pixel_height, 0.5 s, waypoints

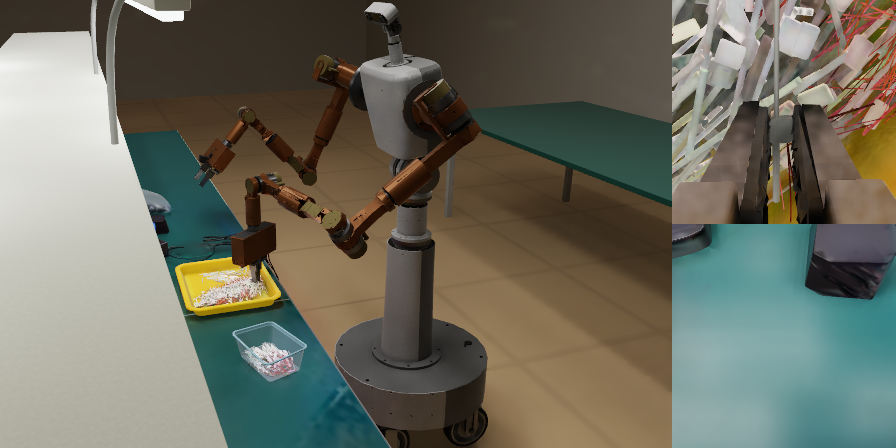R -479 685 2336, -61 75 -26, -37 2 93, 84. L -236 842 1848, 0 100 0, 51 0 86, 5. Base. Camera 879, 0 34 94, 100 0 0

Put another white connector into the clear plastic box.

R200180194500500500500 L257251135500514499496 B500500499
